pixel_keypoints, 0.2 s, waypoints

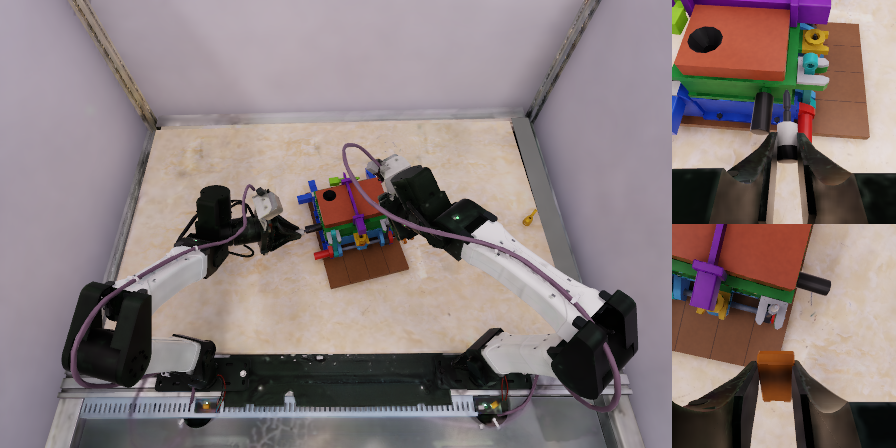R 135 -11 873, -23 -21 95, 86 -50 10, 23. L -91 17 928, 92 -15 36, 33 80 -50, 15. Camera 945, -3 -49 -87

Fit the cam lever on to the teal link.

R563518500535477484544472481 L410528505463526502462516495
